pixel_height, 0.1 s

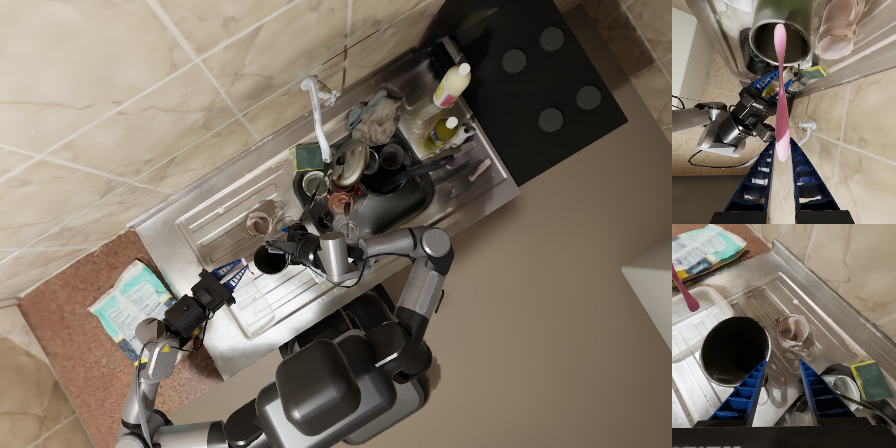R -164 1249 4, -61 78 17, 11 -13 98, 46. L -260 1112 -69, 65 42 63, -74 20 64, 19. Camera 1423, 0 100 4, 100 0 0

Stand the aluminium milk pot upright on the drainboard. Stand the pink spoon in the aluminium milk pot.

R295230170524482486501 L255258312503504497481
